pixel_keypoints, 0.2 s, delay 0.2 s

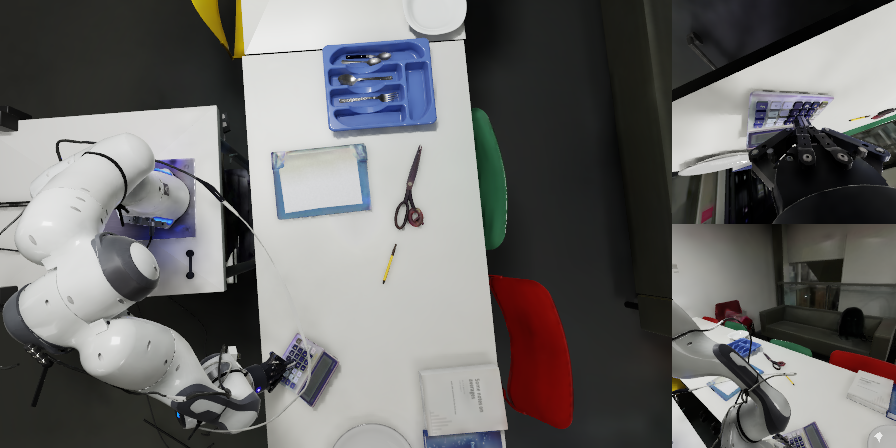R -138 424 1062, 66 -4 75, 17 -96 -20, 0. Camera 1136, 1 -6 -100

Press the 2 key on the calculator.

R429720509459700508460696510
